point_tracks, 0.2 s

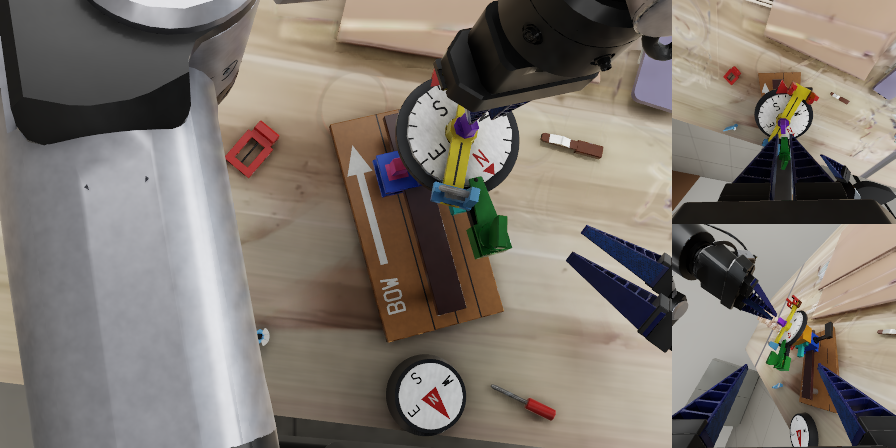R 215 19 692, -79 -58 21, 39 -20 90, 102. L 123 -94 676, -17 21 96, 95 -22 21, 18. Camera 847, 12 -16 -98
0: (711.7, 331.8, 0.667)
1: (579.4, 263.9, 0.637)
2: (594.8, 230.9, 0.747)
10: (542.5, 51.4, 0.560)
11: (504.1, 106.8, 0.680)
12: (462.0, 115.6, 0.671)

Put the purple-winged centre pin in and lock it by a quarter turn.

0: (711.6, 331.8, 0.667)
1: (579.3, 264.1, 0.637)
2: (594.8, 231.0, 0.748)
10: (540.9, 54.1, 0.563)
11: (502.5, 109.0, 0.682)
12: (461.3, 117.7, 0.674)
